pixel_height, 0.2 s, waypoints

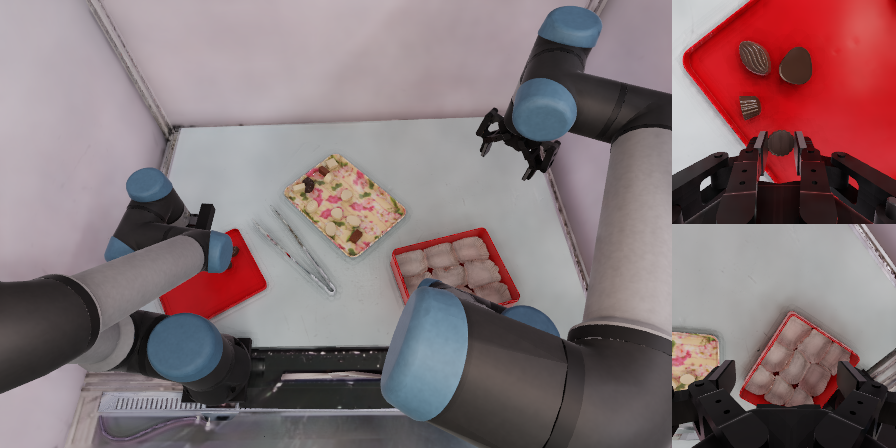R 310 648 516, -1 100 -3, 72 -1 -69, 85. L -390 906 467, -1 100 1, -7 1 -100, 22. Camera 960, -4 86 51, 100 4 0

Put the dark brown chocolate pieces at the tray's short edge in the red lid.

R505164312 L198255041499500500478
